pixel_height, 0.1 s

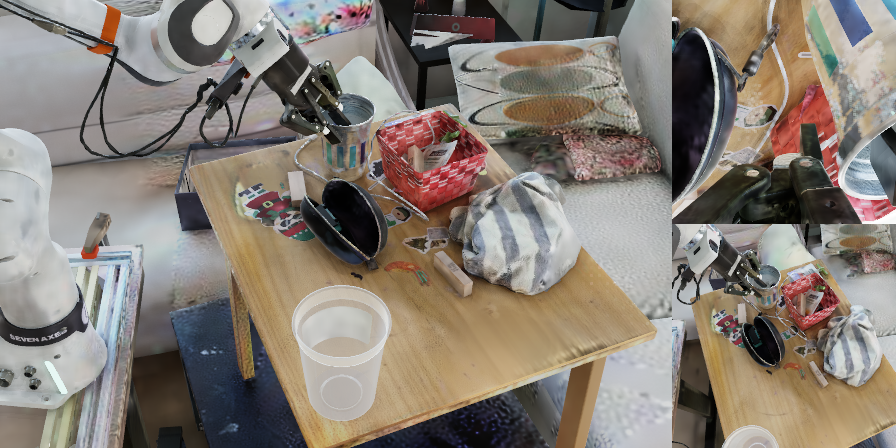R -9 755 1072, 59 80 -8, 42 -22 88, 30. Camera 867, -1 66 75, 100 1 0

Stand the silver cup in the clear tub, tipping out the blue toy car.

R337129113500500500499
